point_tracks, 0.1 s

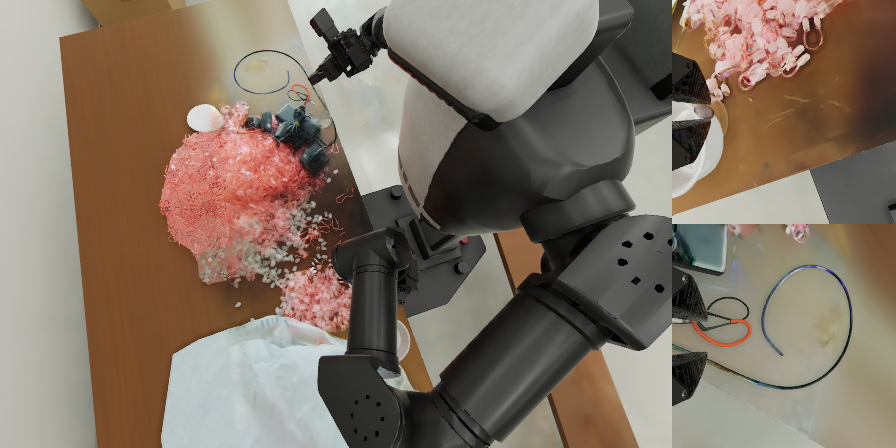R -72 -486 1009, -51 -16 85, 61 -76 22, 25. L 112 219 817, -6 51 86, 99 10 1, 11. Camera 943, 0 -28 -96
0: (332.2, 66.0, 0.907)
1: (309.7, 80.5, 1.004)
2: (318.4, 71.6, 1.014)
10: (387.4, 291.8, 0.714)
11: (384.0, 306.8, 0.817)
12: (372.3, 305.6, 0.817)

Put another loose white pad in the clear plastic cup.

0: (332.2, 66.0, 0.907)
1: (309.6, 80.6, 1.004)
2: (318.4, 71.5, 1.014)
10: (399.3, 312.4, 0.707)
11: (390.8, 329.6, 0.803)
12: (383.3, 327.5, 0.804)
